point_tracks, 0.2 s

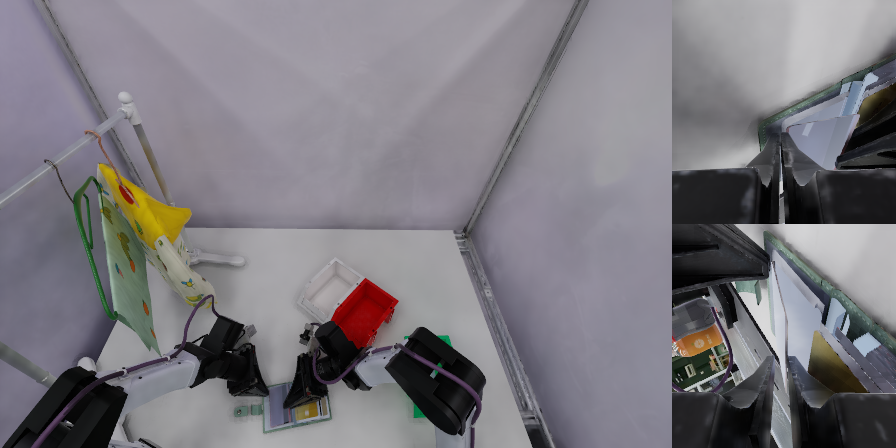R -114 434 770, -85 47 24, 49 53 69, 10. L -183 420 799, 51 50 70, 84 -48 -27, 0. Camera 893, 3 -68 -73
0: (330.8, 384.2, 0.741)
1: (285.7, 400.6, 0.759)
2: (292.8, 402.3, 0.780)
10: (228.8, 382.2, 0.715)
11: (267.1, 388.1, 0.796)
12: (260.9, 390.7, 0.801)

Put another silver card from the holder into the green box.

0: (331.3, 384.0, 0.740)
1: (286.0, 399.7, 0.759)
2: (292.8, 401.3, 0.779)
10: (228.5, 384.9, 0.715)
11: (266.0, 391.8, 0.796)
12: (259.7, 394.4, 0.801)
